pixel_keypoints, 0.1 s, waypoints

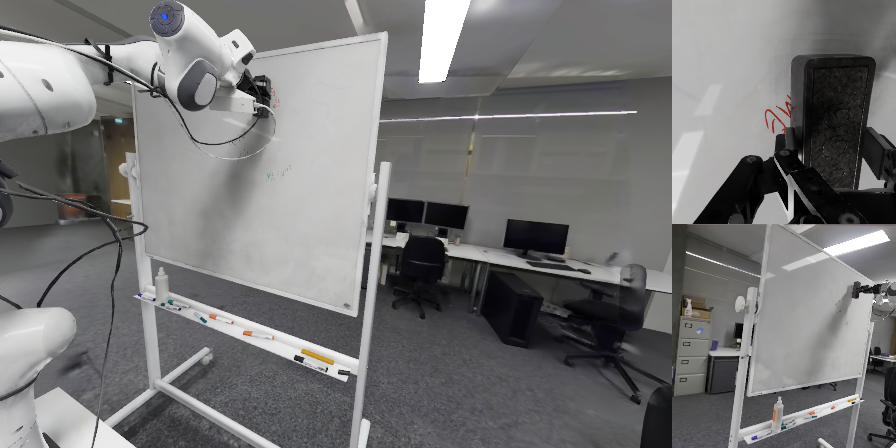R -257 -431 726, 16 -16 97, -98 -14 14, 53. Camera 669, 8 -98 -19

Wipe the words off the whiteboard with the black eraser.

R404276511430304512421304506
